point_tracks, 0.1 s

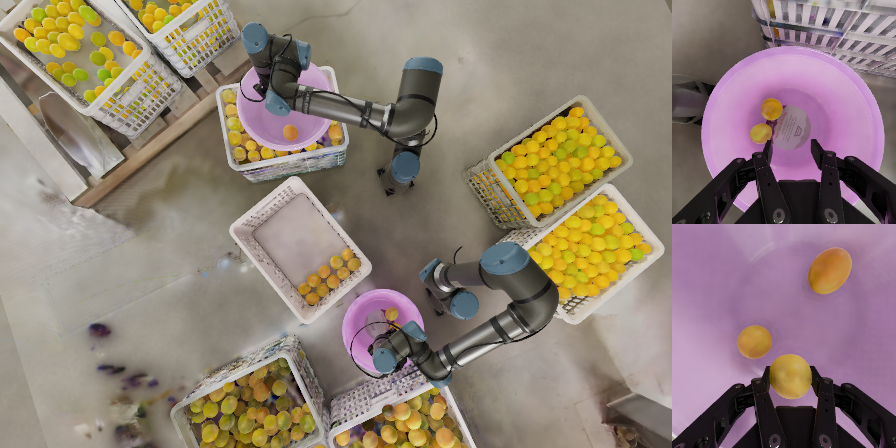R -231 -509 1163, 0 7 100, -74 67 -5, 60. L 196 471 1279, 14 13 98, -77 63 3, 61. Camera 1473, 1 -8 -100
0: (268.4, 72.4, 1.044)
1: (283.1, 83.4, 1.165)
2: (267.3, 97.0, 1.161)
10: (383.3, 344.2, 1.161)
11: (375.4, 342.8, 1.280)
12: (390.5, 330.8, 1.278)

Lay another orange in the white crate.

0: (268.4, 72.3, 1.044)
1: (279.2, 86.8, 1.164)
2: (271.2, 93.6, 1.162)
10: (396.7, 343.8, 1.210)
11: (387.2, 342.9, 1.328)
12: (398.2, 327.9, 1.330)
